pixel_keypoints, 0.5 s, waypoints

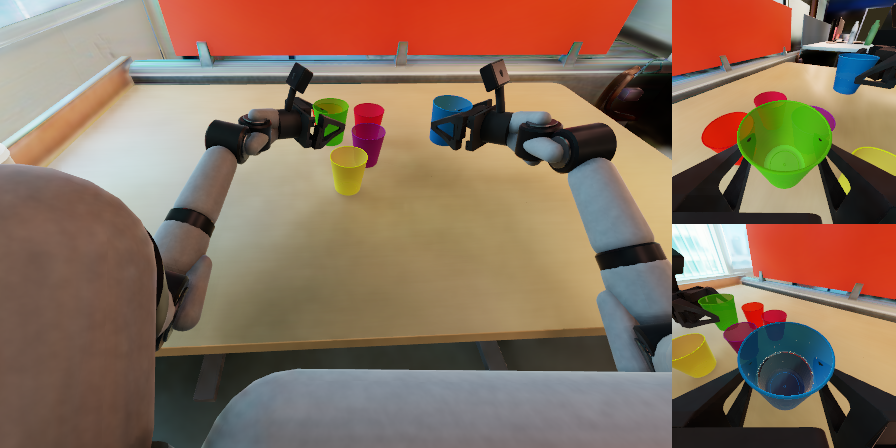R 230 -214 627, -61 -36 71, 78 -45 44, 69. L -10 -227 664, 82 -24 52, 54 60 -58, 69. Base. Camera 424, 1 -69 -72

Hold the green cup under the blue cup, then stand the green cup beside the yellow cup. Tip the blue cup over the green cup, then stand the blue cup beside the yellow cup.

R670355493599353496623335492 L444348494504354498484332492 B500500500
